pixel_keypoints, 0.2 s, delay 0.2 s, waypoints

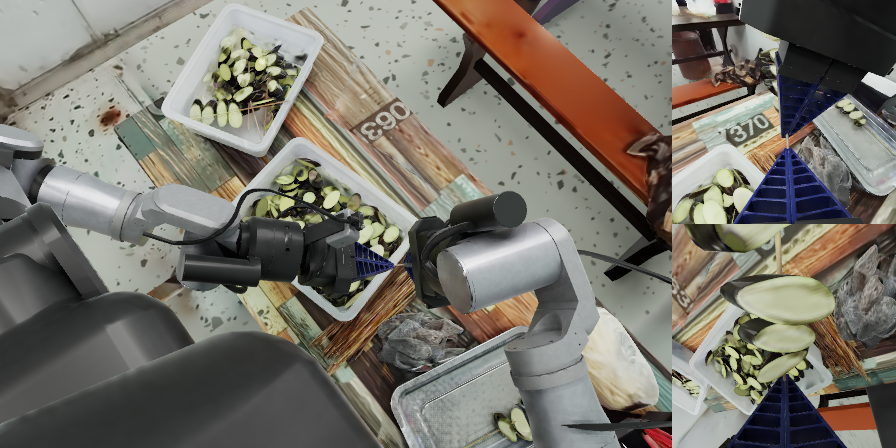R 114 63 746, -13 6 99, 13 99 -5, 3. L 82 65 747, 93 13 35, 5 88 -46, 3. Camera 930, 0 -34 -94

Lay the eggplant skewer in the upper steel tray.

R598562500572552500573568500 L480550500552576497551548503
